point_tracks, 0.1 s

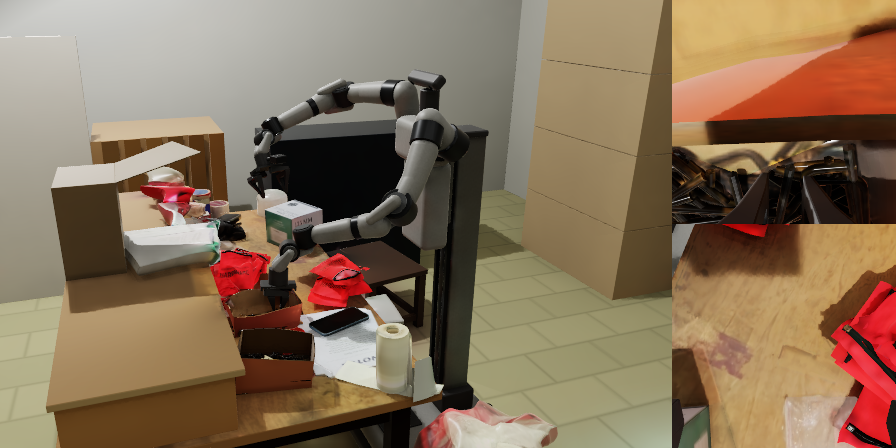R -208 -107 2086, 32 94 -7, -77 22 -60, 89. L -171 259 1796, -5 98 20, 99 2 16, 14. Camera 880, 0 -94 -34
0: (263.3, 159.1, 2.094)
1: (287.6, 189.3, 2.119)
2: (260.9, 195.5, 2.053)
10: (278.5, 273.3, 1.772)
11: (283.2, 313.0, 1.799)
12: (271.4, 313.1, 1.794)

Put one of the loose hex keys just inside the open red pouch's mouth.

0: (263.3, 159.0, 2.094)
1: (287.7, 189.3, 2.119)
2: (260.8, 195.4, 2.053)
10: (278.5, 273.3, 1.772)
11: (282.9, 313.0, 1.799)
12: (271.7, 313.1, 1.794)
